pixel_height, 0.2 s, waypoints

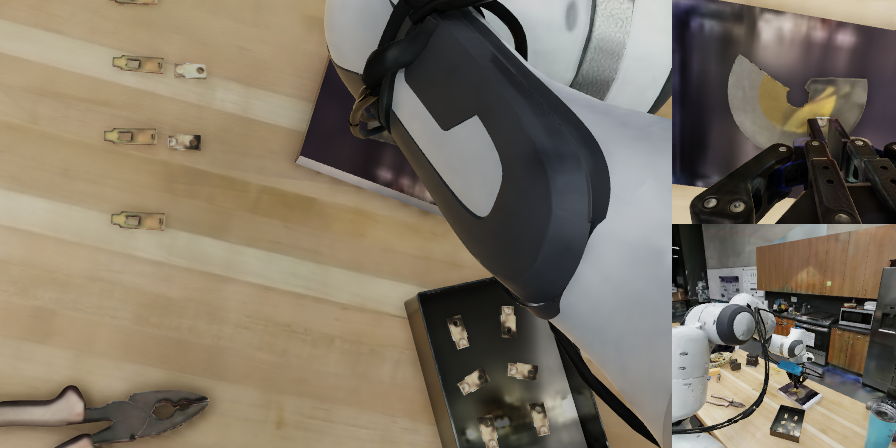R 246 659 319, 1 100 -1, -99 1 13, 11. Camera 695, 25 92 29, 96 -26 0

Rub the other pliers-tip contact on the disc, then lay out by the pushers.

R407102030501499501489
